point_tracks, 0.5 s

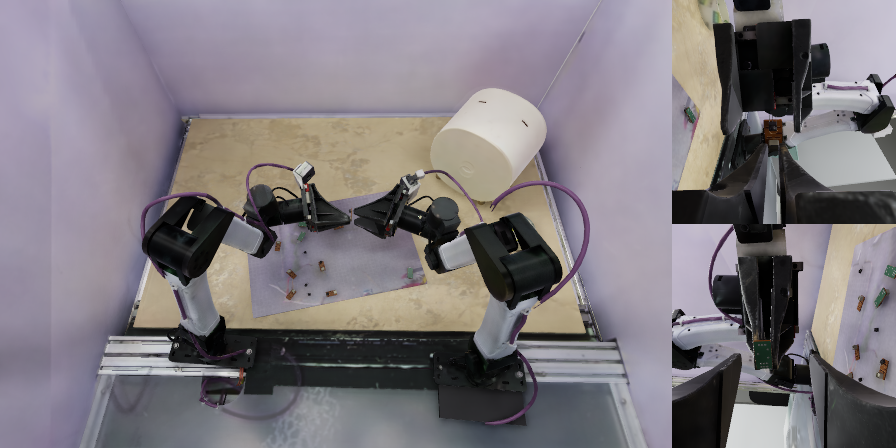R 57 -22 871, -91 -36 22, 6 40 92, 54. L 19 -16 860, 99 -16 1, -5 -35 -93, 7. Camera 915, -3 -48 -87
0: (408.4, 233.7, 0.845)
1: (360.1, 208.0, 0.837)
2: (360.1, 221.2, 0.905)
10: (293.2, 225.3, 0.859)
11: (344.0, 214.7, 0.847)
12: (344.4, 219.1, 0.872)

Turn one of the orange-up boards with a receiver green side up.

0: (405.5, 230.7, 0.841)
1: (356.9, 205.2, 0.829)
2: (356.7, 217.7, 0.898)
10: (293.1, 225.3, 0.859)
11: (344.0, 215.4, 0.850)
12: (344.3, 218.5, 0.869)
